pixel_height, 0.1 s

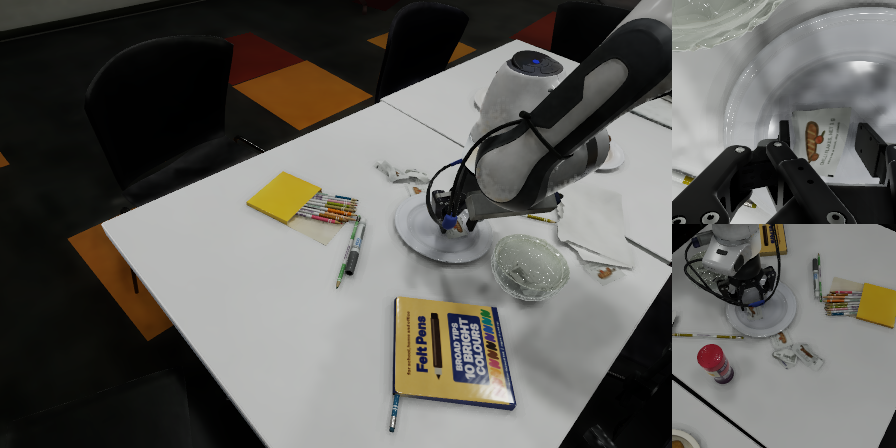R 278 573 589, 0 99 12, -99 2 -15, 52. Camera 591, 6 70 71, 100 -8 0

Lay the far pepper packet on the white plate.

R458224023500499500501
